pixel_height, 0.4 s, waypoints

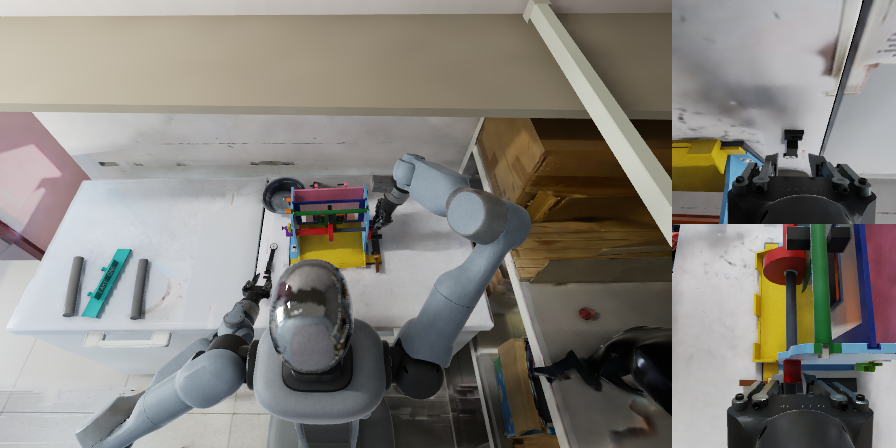R 123 1002 664, -26 97 1, -4 -2 100, 22. L -265 1138 551, 9 51 86, -100 1 9, 37. Camera 1177, -1 83 56, 100 1 0

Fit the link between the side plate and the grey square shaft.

R374228175500500500478 L269266012501499499501
